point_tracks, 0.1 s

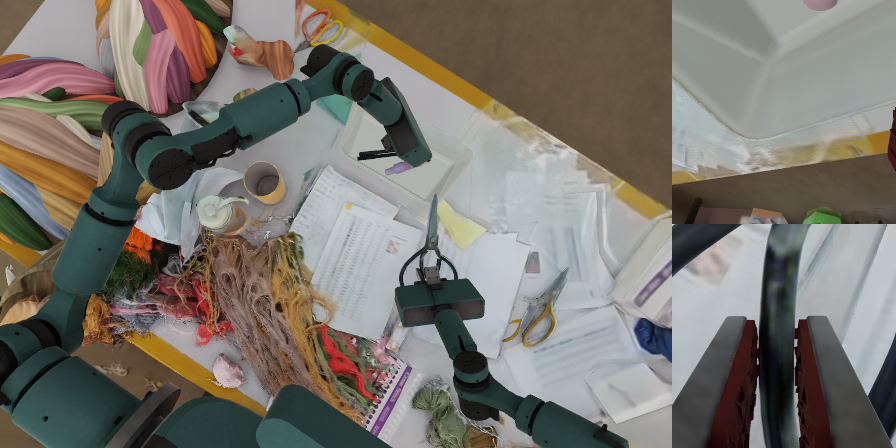R 190 109 854, -6 -39 92, 99 -12 1, 9. L 173 -171 812, 50 13 85, -33 -89 32, 58. Camera 972, 0 -11 -99
0: (439.6, 305.9, 0.744)
1: (416.6, 274.8, 0.854)
2: (429.8, 273.2, 0.854)
10: (398.1, 121.0, 0.710)
11: (412.1, 126.0, 0.825)
12: (427.1, 157.0, 0.800)

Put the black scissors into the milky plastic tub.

0: (414.7, 306.7, 0.726)
1: (391.2, 274.8, 0.834)
2: (400.0, 271.2, 0.834)
10: (398.1, 121.0, 0.710)
11: (412.2, 126.1, 0.825)
12: (427.0, 156.9, 0.800)
